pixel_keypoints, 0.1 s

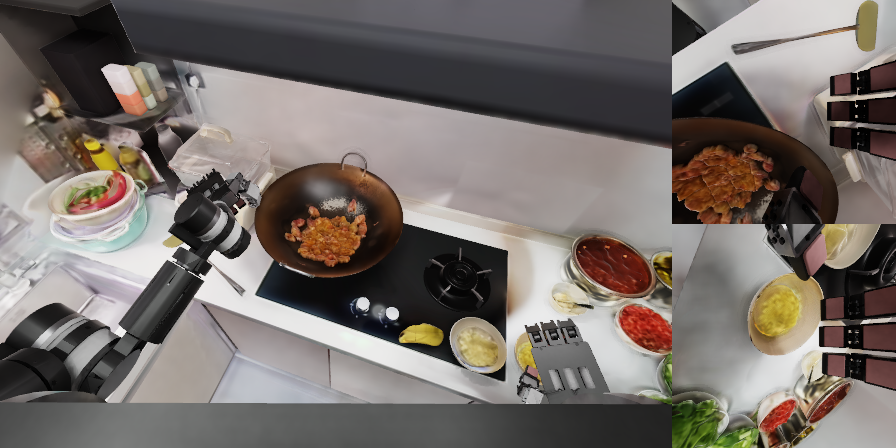R 495 334 789, -50 -9 86, 70 -63 34, 49, tips -24 92 161, -29 140 167, -34 162 144, -31 182 118. L -263 -54 937, 50 -51 70, 69 -25 -68, 62, tips -23 -98 158, -19 -162 173, -27 -182 148, -26 -201 120. Base. Camera 937, 0 -62 -79

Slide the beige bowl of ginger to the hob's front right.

R777751429706725439719695438t500500500i500500500m500500500r500500500 L380504500417468503405478497t500500500i500500500m500500500r500500500 B500500501
